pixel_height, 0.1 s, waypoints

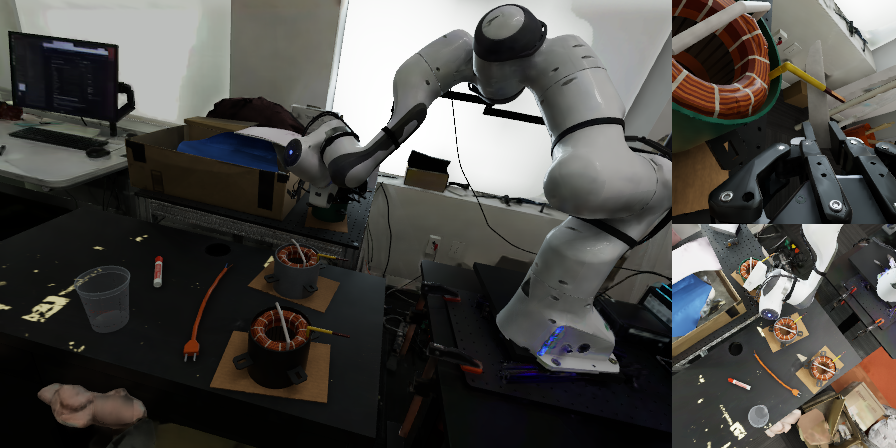R 141 375 984, 62 49 62, 69 -72 -12, 19. Camera 572, 7 44 90, 99 -16 0

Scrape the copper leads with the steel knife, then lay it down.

R367198203498505500481
